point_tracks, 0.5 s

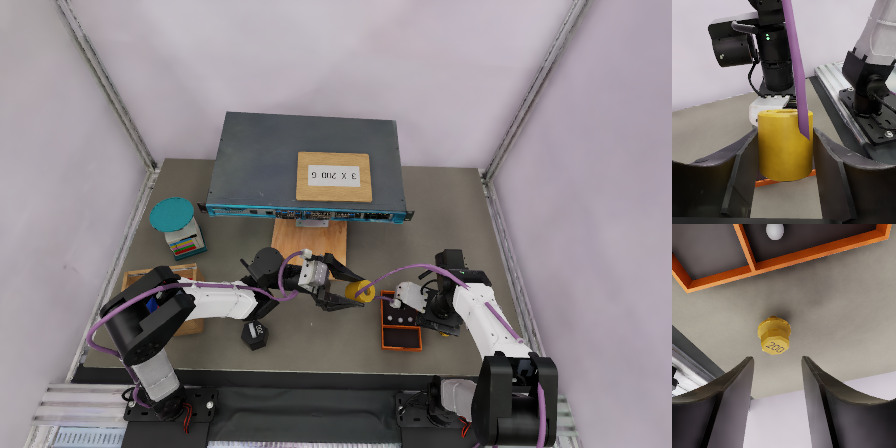R 276 244 929, -2 49 87, 27 -84 48, 44. L 51 145 802, 98 10 -20, -18 89 -42, 46. Camera 964, 3 -57 -82
0: (462.3, 308.0, 0.825)
1: (445.1, 334.6, 0.914)
2: (448.5, 309.9, 0.945)
10: (306.0, 284.2, 0.825)
11: (357.3, 306.7, 0.788)
12: (361.9, 277.0, 0.815)

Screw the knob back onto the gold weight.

0: (460.4, 309.9, 0.836)
1: (444.0, 337.0, 0.924)
2: (447.3, 312.4, 0.955)
10: (306.0, 284.0, 0.825)
11: (359.0, 296.0, 0.797)
12: (360.4, 286.9, 0.806)
